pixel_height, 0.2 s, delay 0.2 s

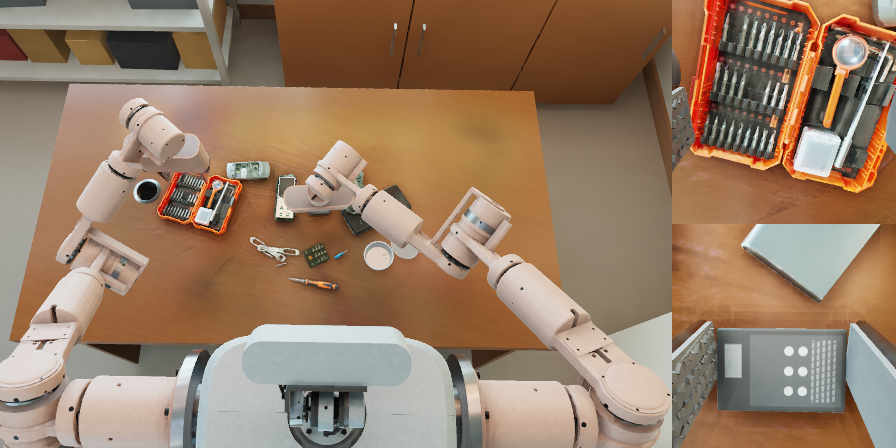R -35 1226 539, -3 95 32, 100 1 8, 53. L -340 1125 566, 1 99 13, 100 -1 -3, 81. Camera 1246, 1 93 37, 100 -1 0

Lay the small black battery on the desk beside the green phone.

R318204019500500500493 L186175121500500500501
